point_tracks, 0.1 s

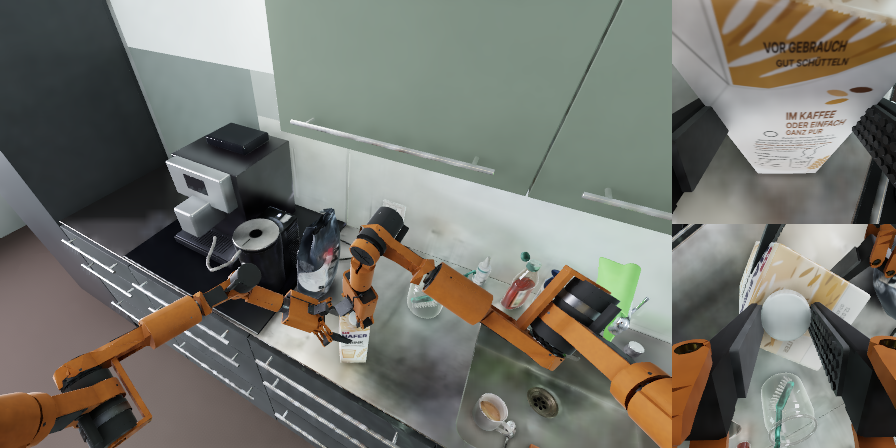R 51 231 801, 1 56 83, -48 -72 50, 31. L 33 283 870, 82 42 39, 2 66 -75, 65. Base. Camera 1098, 0 -75 -66
0: (358.6, 298.4, 0.702)
1: (361.7, 325.3, 0.788)
2: (351.2, 307.6, 0.813)
10: (310.5, 314.7, 0.823)
11: (348.9, 342.9, 0.838)
12: (347.4, 314.6, 0.901)
base: (0.000, 0.000, 0.000)

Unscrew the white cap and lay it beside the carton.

0: (358.8, 298.7, 0.702)
1: (359.5, 318.8, 0.798)
2: (353.1, 313.9, 0.805)
10: (310.5, 314.7, 0.823)
11: (348.5, 335.8, 0.853)
12: (347.7, 321.0, 0.886)
